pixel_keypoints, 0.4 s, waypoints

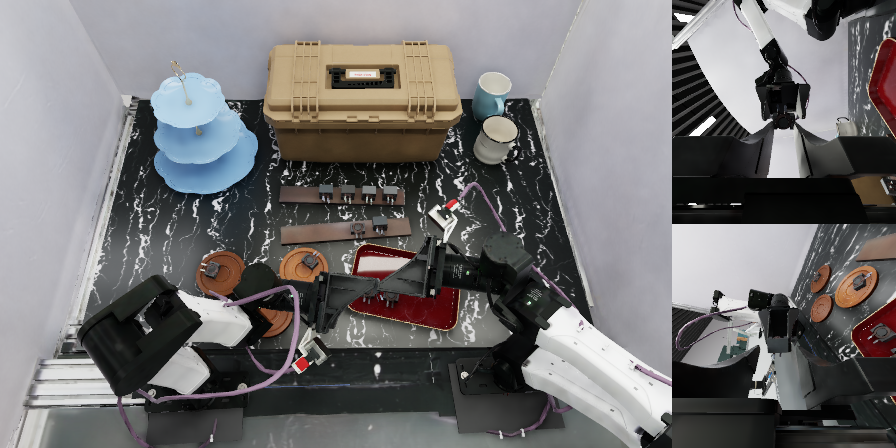R 89 99 775, -97 -12 22, 20 13 97, 58. L 54 109 779, 97 12 -19, 18 12 98, 31. Camera 946, 0 -49 -87

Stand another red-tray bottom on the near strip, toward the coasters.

R622604501549587494553587501 L465579500533594493530595507
